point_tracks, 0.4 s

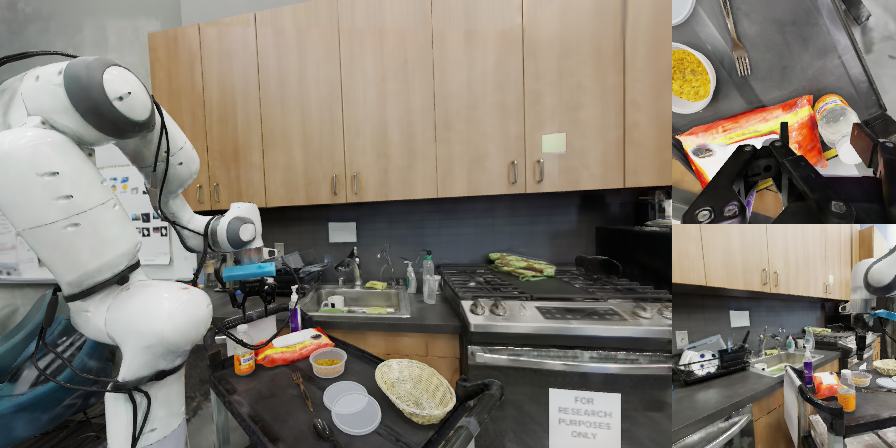R -243 279 833, 8 99 9, -98 9 -17, 60. Camera 495, -5 -100 -4
0: (251.7, 277.2, 0.822)
1: (269.4, 313.8, 0.840)
2: (242.2, 317.7, 0.826)

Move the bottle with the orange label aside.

0: (242.5, 274.3, 0.853)
1: (258.0, 311.0, 0.863)
2: (231.6, 313.3, 0.854)
